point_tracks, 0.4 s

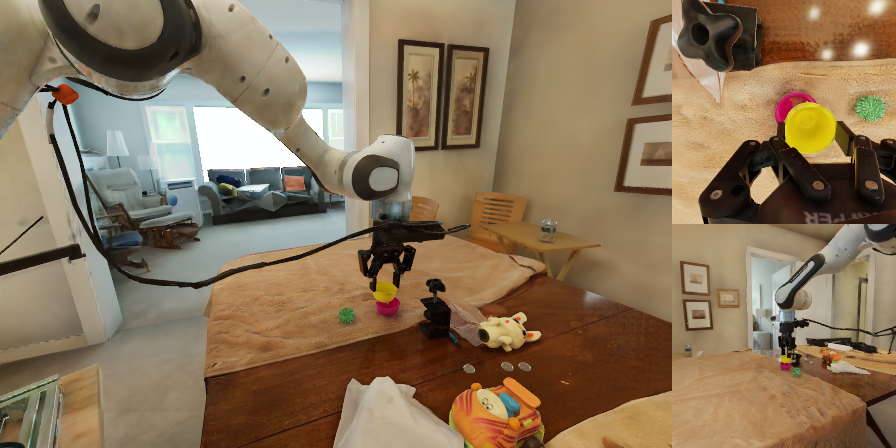R 119 150 668, -2 96 28, -96 7 -29, 59. Camera 405, -2 -97 -26
0: (388.2, 239.1, 0.634)
1: (399.1, 283.4, 0.679)
2: (369.8, 287.6, 0.656)

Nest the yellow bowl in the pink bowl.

0: (388.4, 240.1, 0.638)
1: (394.4, 285.3, 0.675)
2: (379.7, 287.9, 0.664)
